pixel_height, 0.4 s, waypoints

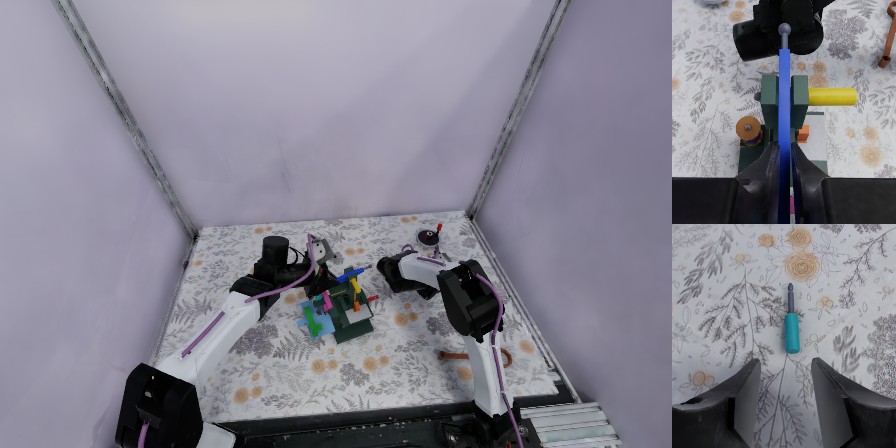R 315 828 528, 87 35 34, 35 2 -93, 40. L -15 650 427, 88 33 33, 35 -2 -94, 8. Camera 879, -1 72 70, 100 2 0

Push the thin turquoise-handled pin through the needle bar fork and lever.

R441286029498499500499 L335280228500500500492
